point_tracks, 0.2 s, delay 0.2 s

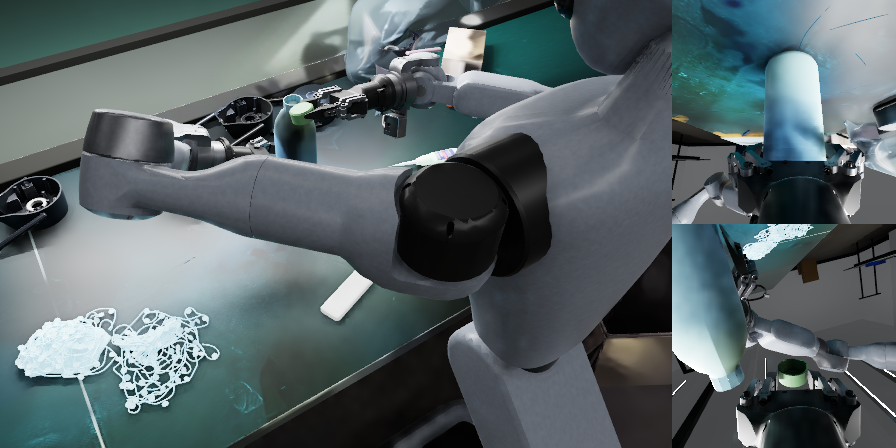R -57 -190 963, -78 31 -55, 63 37 -68, 41. L -68 -125 1147, 78 -3 62, -51 -61 60, 89. Camera 849, 0 -70 -71
0: (356.0, 99.5, 1.029)
1: (292.3, 108.2, 0.984)
2: (313.6, 116.9, 0.942)
10: (250.7, 160.1, 1.072)
11: (290.1, 148.0, 1.180)
12: (315.5, 177.4, 1.114)

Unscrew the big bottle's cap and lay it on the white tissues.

0: (364.0, 112.2, 0.989)
1: (306.4, 130.7, 0.932)
2: (313.8, 132.3, 0.918)
10: (249.0, 160.7, 1.070)
11: (288.5, 148.6, 1.178)
12: (314.1, 178.2, 1.112)
